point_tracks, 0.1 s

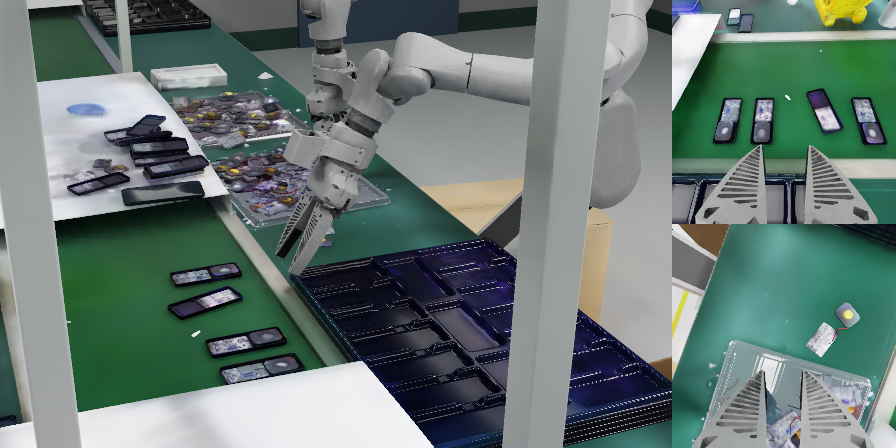R 2 -124 2100, 6 93 36, -75 28 -60, 49. L -75 55 1662, -46 87 17, -36 -36 86, 60. Camera 837, 0 -91 -40
0: (333.4, 108.6, 2.057)
1: (349.4, 160.5, 2.121)
2: (324.5, 168.6, 2.079)
10: (324.1, 194.1, 1.641)
11: (282.9, 248.1, 1.697)
12: (298.5, 267.3, 1.628)

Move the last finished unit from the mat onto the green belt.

0: (333.5, 108.6, 2.057)
1: (349.5, 160.5, 2.121)
2: (324.4, 168.6, 2.079)
10: (326.6, 192.6, 1.647)
11: (285.6, 246.1, 1.705)
12: (301.7, 265.9, 1.634)
